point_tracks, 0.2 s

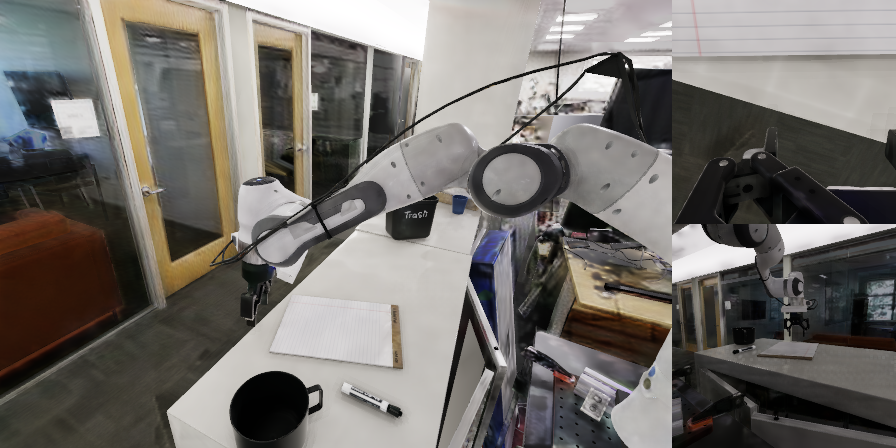R -195 223 809, -11 91 40, -14 39 -91, 80. Camera 565, 3 -92 -40
0: (258.3, 272.8, 0.761)
1: (264.5, 301.6, 0.855)
2: (250.0, 327.4, 0.763)

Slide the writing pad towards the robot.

0: (260.5, 274.7, 0.766)
1: (266.3, 303.0, 0.860)
2: (252.2, 328.8, 0.770)
